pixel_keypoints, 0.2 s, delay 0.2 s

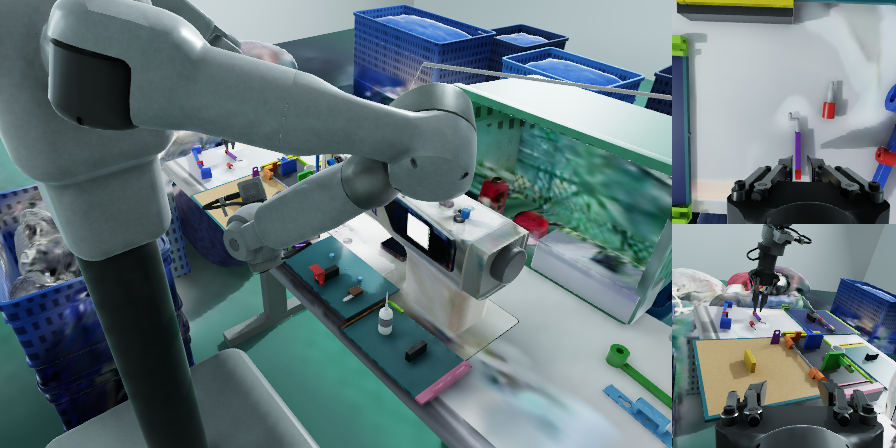R -152 -55 1099, -10 -23 97, 95 -30 3, 58. L -315 -228 1496, -3 79 61, -76 37 -53, 18. Camera 711, 0 -82 -58

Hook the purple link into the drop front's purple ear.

R429479500415470500447456500 L392337506389396504402389507
